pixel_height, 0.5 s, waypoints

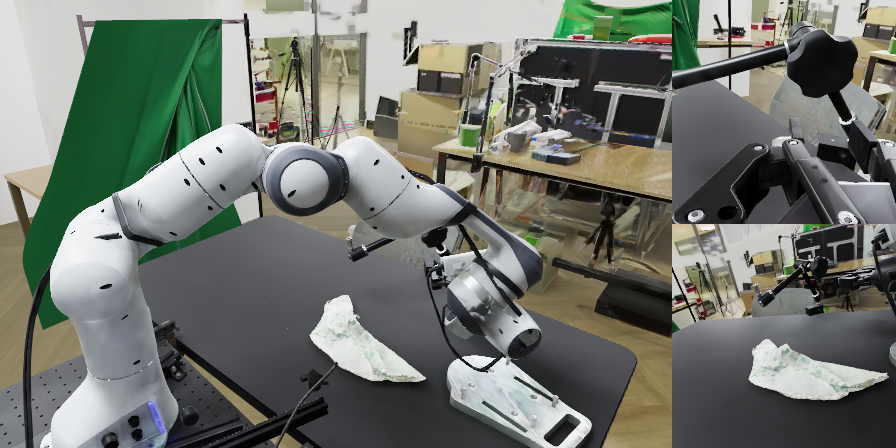R 263 551 1004, -20 6 98, 98 -6 20, 36. Camera 726, 0 41 91, 100 0 0

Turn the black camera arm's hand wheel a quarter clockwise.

R449260186502500501499
